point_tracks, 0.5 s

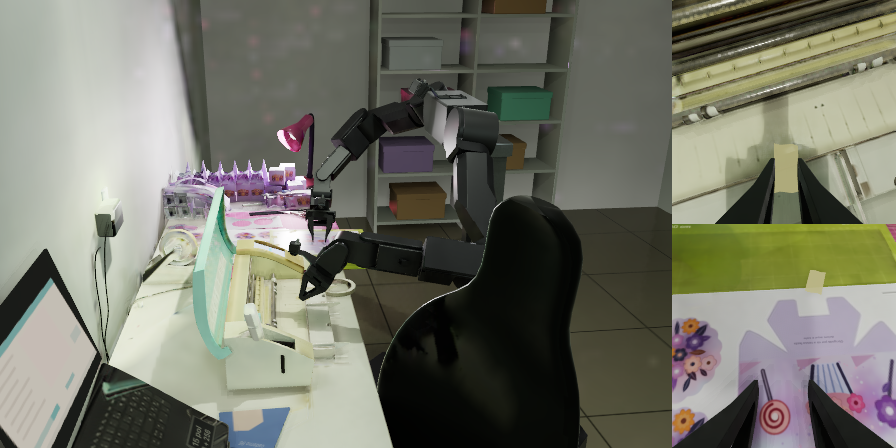R -56 48 2157, -3 89 -45, -100 -5 -4, 38. L -79 176 1609, -57 73 39, 21 -32 92, 17. Camera 805, 0 -94 -34
0: (320.9, 206.8, 2.211)
1: (328.1, 238.8, 2.158)
2: (310.7, 237.9, 2.156)
10: (331.3, 260.5, 1.563)
11: (306.2, 291.4, 1.626)
12: (302.4, 297.6, 1.592)

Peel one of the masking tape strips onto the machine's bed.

0: (322.2, 208.7, 2.220)
1: (329.6, 240.9, 2.169)
2: (312.4, 240.2, 2.167)
10: (325.9, 274.8, 1.510)
11: (299.7, 307.2, 1.569)
12: (296.7, 313.2, 1.539)
